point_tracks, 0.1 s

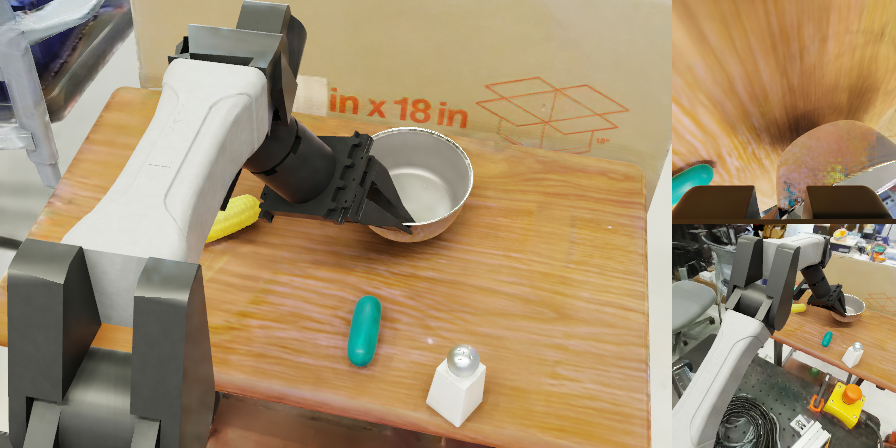R 59 -1 745, 55 42 72, 33 -90 28, 6. Camera 639, 0 -64 -77
0: (327.4, 158.5, 0.659)
1: (397.7, 236.2, 0.742)
2: (406.6, 210.3, 0.749)

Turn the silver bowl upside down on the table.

0: (336.3, 143.8, 0.639)
1: (398.0, 203.3, 0.737)
2: (409.3, 181.7, 0.738)
